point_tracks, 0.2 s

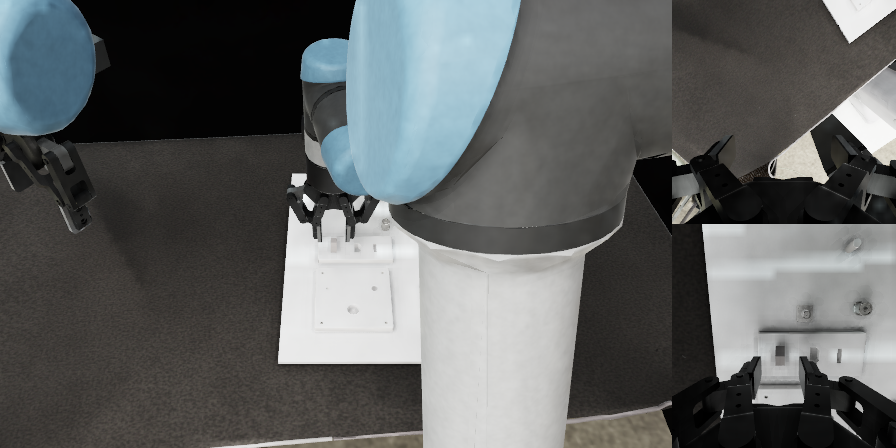R -3 9 911, 0 69 72, 100 0 0, 35. L -278 -22 587, -2 69 72, 80 45 -41, 85. Camera 717, 0 -70 -72
0: (333.6, 170.2, 0.824)
1: (315.7, 230.2, 0.911)
2: (351.8, 230.2, 0.911)
10: (3.3, 98.1, 0.500)
11: (84.1, 225.8, 0.565)
12: (19.0, 179.4, 0.608)

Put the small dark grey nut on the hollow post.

0: (372.4, 153.4, 0.850)
1: (351.2, 213.4, 0.937)
2: (386.6, 213.3, 0.937)
10: (3.3, 98.1, 0.500)
11: (84.1, 225.9, 0.565)
12: (19.0, 179.4, 0.608)
